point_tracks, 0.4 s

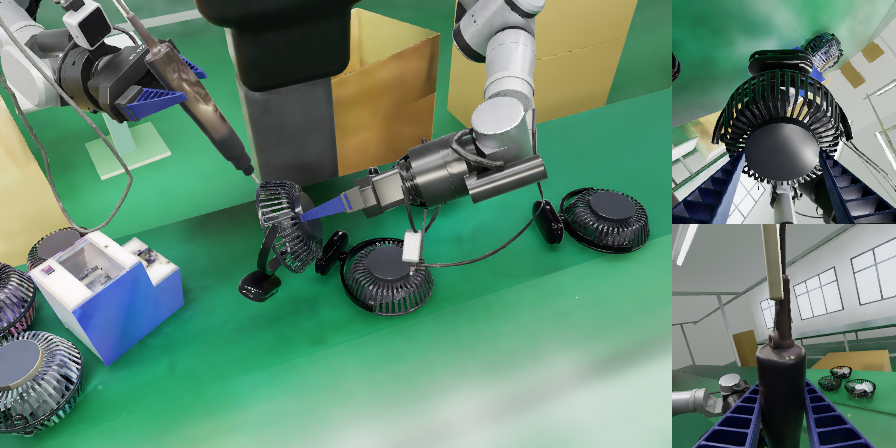R -169 -161 616, 76 12 -63, -48 77 -43, 37. L -31 -12 781, -90 36 24, -22 10 -97, 74. Camera 700, -6 -73 -68
0: (134.0, 87.9, 0.692)
1: (203.5, 68.2, 0.629)
2: (173.9, 100.5, 0.604)
10: (390.9, 184.1, 0.751)
11: (305.7, 218.4, 0.735)
12: (322.5, 212.8, 0.826)

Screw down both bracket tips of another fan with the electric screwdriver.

0: (133.4, 86.1, 0.690)
1: (193.6, 75.4, 0.618)
2: (183.2, 86.7, 0.609)
10: (391.3, 184.1, 0.753)
11: (317.7, 229.8, 0.767)
12: (312.9, 201.7, 0.798)
